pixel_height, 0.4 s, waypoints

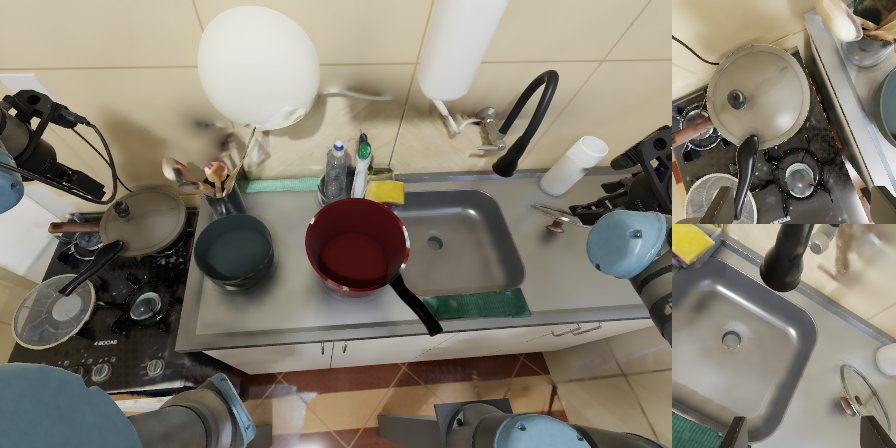R 509 479 350, 2 86 52, 81 -32 49, 73. L -485 504 372, -9 96 25, 95 16 -28, 88. Camera 862, 3 86 51, 100 -3 0

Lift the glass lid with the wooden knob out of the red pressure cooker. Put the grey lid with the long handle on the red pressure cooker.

R602216286504466473496 L093190246479525514500
